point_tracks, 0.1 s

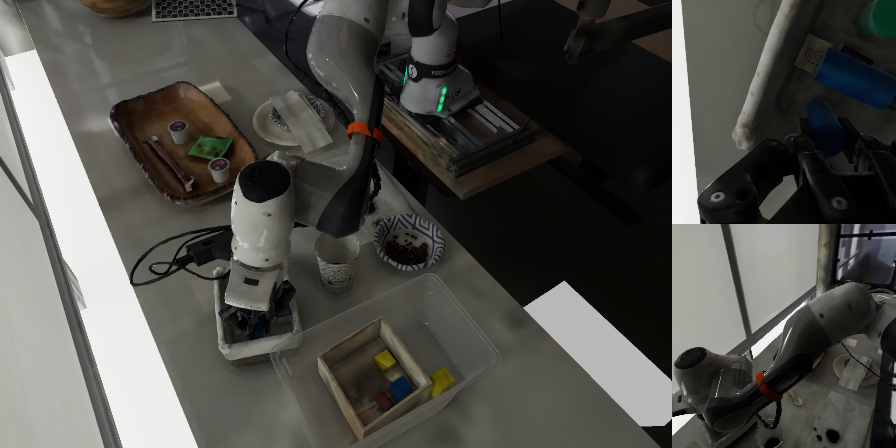R -140 188 894, -14 72 68, 80 -33 51, 29. Camera 871, 0 -65 -76
0: (259.3, 287.0, 0.812)
1: (244.8, 336.0, 0.881)
2: (269.1, 323.9, 0.906)

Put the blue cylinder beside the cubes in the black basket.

0: (259.1, 286.9, 0.812)
1: (250.9, 332.8, 0.888)
2: (263.0, 326.8, 0.900)
